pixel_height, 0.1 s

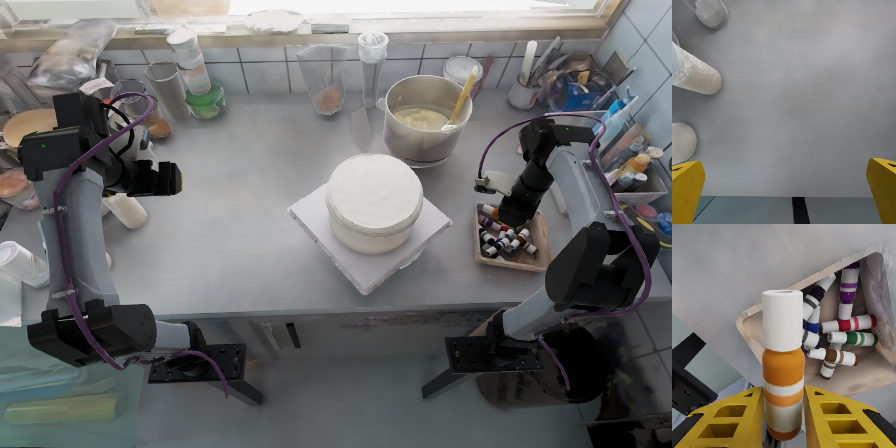R 394 707 450, 0 100 -1, 56 1 83, 19. L -370 575 442, -3 88 47, 100 1 6, 93. Camera 882, 0 85 52, 100 0 0

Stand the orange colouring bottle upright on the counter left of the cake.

R506214186505494500485 L150184308504497498459
